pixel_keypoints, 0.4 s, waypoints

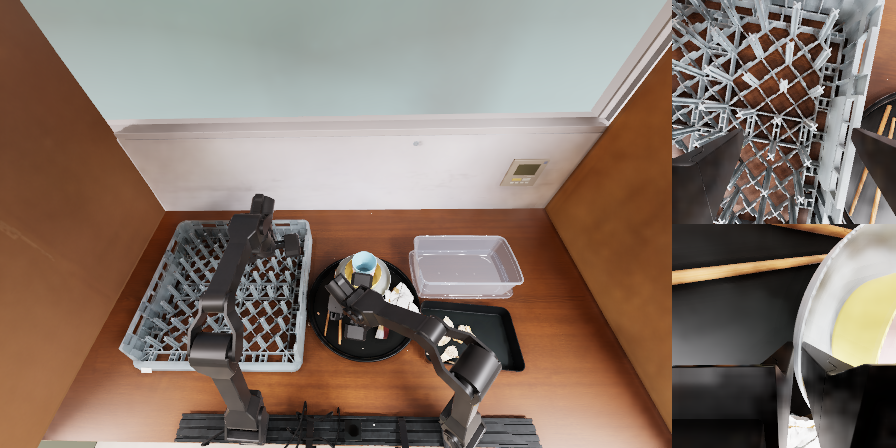R 72 246 888, 7 16 98, 14 -98 15, 3. L -196 97 850, -3 37 93, 99 -15 9, 85. Camera 899, -3 -64 -77

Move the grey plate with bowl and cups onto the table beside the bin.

R555572444551576451552569450 L427530500454544501416552500
